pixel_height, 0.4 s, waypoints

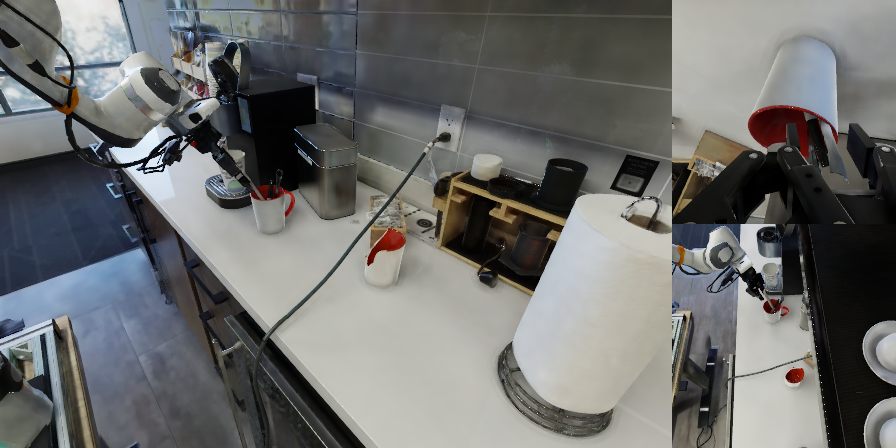R -242 383 815, 56 83 3, -36 21 91, 40. Camera 530, 0 54 84, 100 0 0

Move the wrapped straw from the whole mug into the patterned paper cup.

R248179146502499498460
